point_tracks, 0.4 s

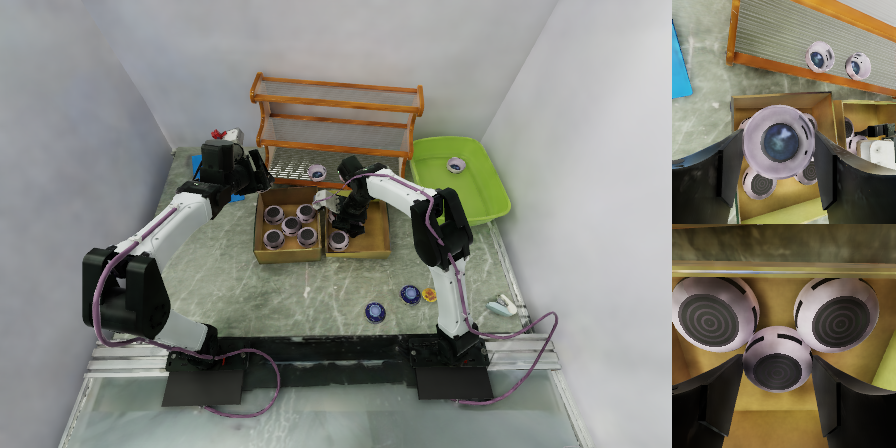R 47 3 969, -35 49 80, -2 -86 51, 64. L -212 -124 852, 22 -40 89, 94 -16 -31, 64. Camera 854, 2 -53 -85
0: (367.5, 204.7, 0.873)
1: (351.6, 236.7, 0.947)
2: (350.3, 213.9, 0.990)
10: (238.5, 193.2, 0.746)
11: (273.3, 176.6, 0.839)
12: (247.4, 182.9, 0.865)

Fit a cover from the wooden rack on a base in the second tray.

0: (368.1, 204.6, 0.868)
1: (352.3, 238.9, 0.938)
2: (350.8, 211.8, 0.989)
10: (243.6, 193.8, 0.736)
11: (278.0, 177.9, 0.829)
12: (258.1, 186.4, 0.857)
